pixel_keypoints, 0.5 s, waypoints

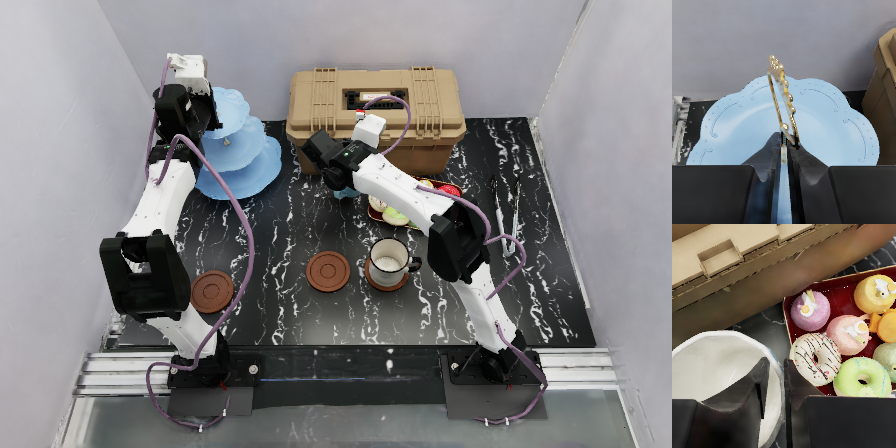R 72 -139 996, 43 -39 81, 88 39 -28, 11. L -282 -273 926, 4 -75 66, 100 5 -1, 5. Camera 947, -3 -51 -86

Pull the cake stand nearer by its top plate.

R510509436513470447521472453 L373436438392379444384378444
